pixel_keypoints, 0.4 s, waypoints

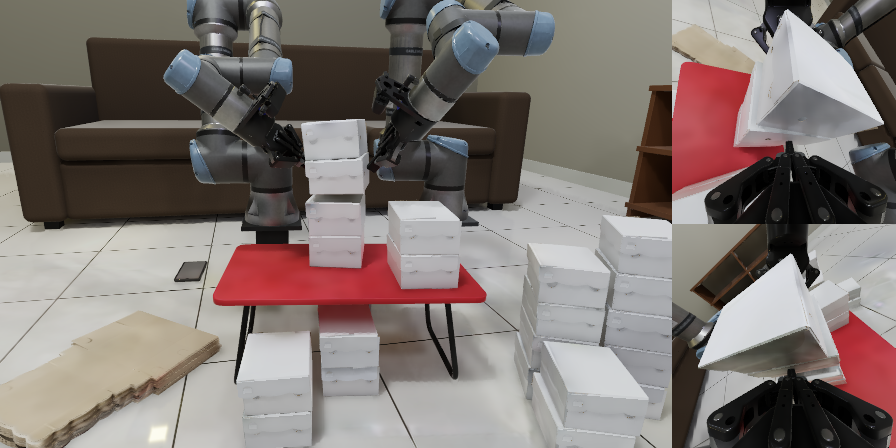R -59 -126 933, 75 53 40, -14 72 -68, 0. L 79 -122 910, -48 55 68, 14 -72 68, 1. Camera 569, 1 -96 -28

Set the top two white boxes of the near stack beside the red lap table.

R422361462471408465468420459 L569352458535412461534418465
